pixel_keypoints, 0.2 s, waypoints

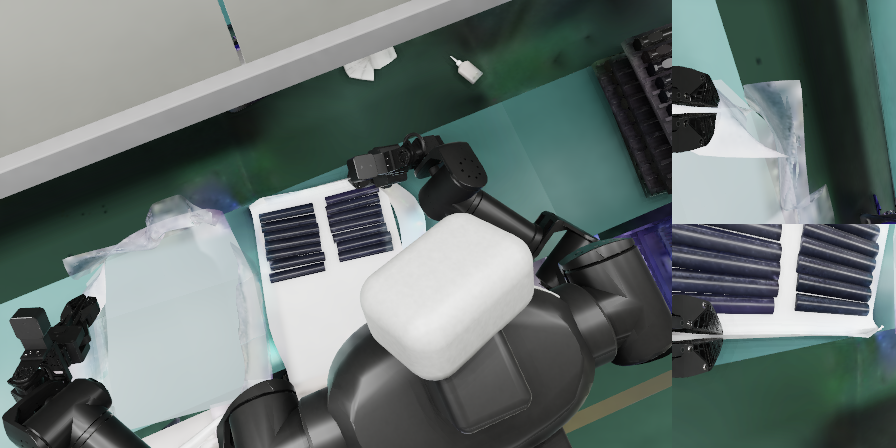R 37 -107 1180, -51 11 85, -24 -97 -2, 2. L -522 154 1076, -3 -55 84, 100 -4 1, 2. Camera 1176, 1 -16 -99

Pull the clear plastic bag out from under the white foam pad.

R546416500517436500515427500 L215685497240622498232622497
